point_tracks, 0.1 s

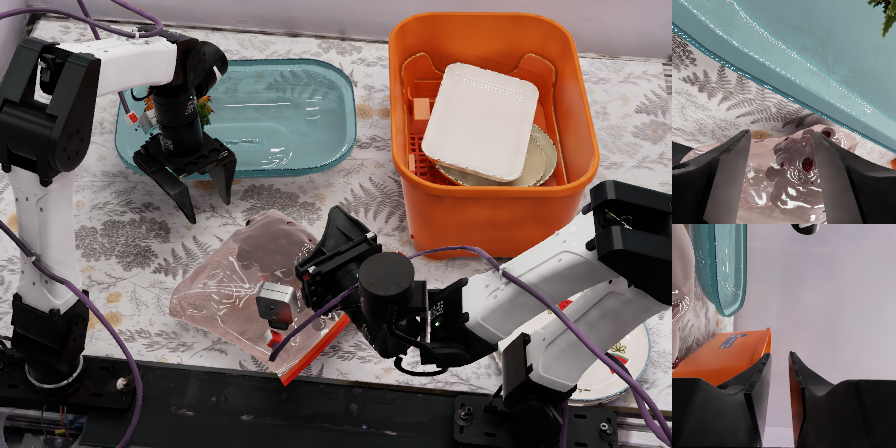R -5 -4 1263, -54 -59 60, -7 -68 -73, 17. L -186 -27 1472, 3 70 71, 77 -47 43, 51. Camera 1145, 0 -67 -74
0: (388.4, 282.1, 1.192)
1: (333.0, 231.1, 1.277)
2: (330.7, 210.8, 1.250)
10: (194.2, 141.1, 1.386)
11: (225.4, 193.4, 1.487)
12: (184.2, 216.7, 1.456)

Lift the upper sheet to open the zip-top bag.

0: (392.1, 287.3, 1.194)
1: (337.2, 232.6, 1.276)
2: (336.5, 216.0, 1.255)
10: (194.2, 141.1, 1.386)
11: (225.1, 193.6, 1.487)
12: (184.5, 216.6, 1.456)
